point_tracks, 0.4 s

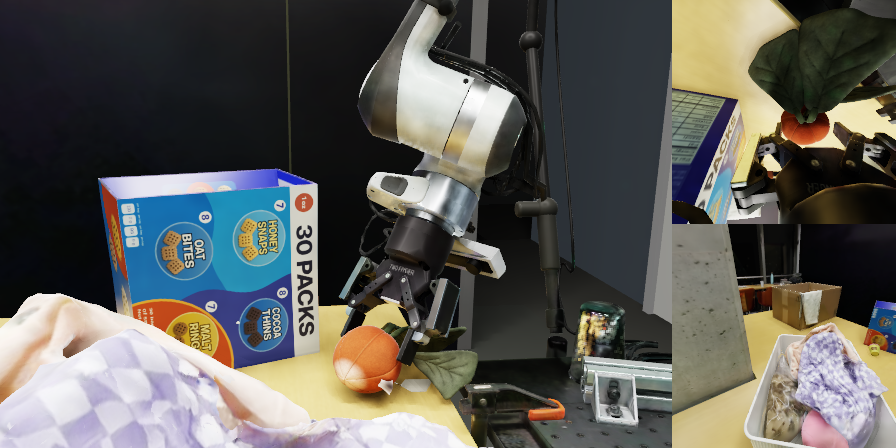R 44 150 741, -41 89 -19, 67 15 -73, 88. Camera 357, 0 -98 -22
0: (413.2, 259.7, 0.764)
1: (342.3, 338.7, 0.781)
2: (408.2, 366.4, 0.702)

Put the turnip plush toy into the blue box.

0: (405.1, 275.5, 0.765)
1: (336.4, 354.7, 0.782)
2: (399.0, 383.6, 0.706)
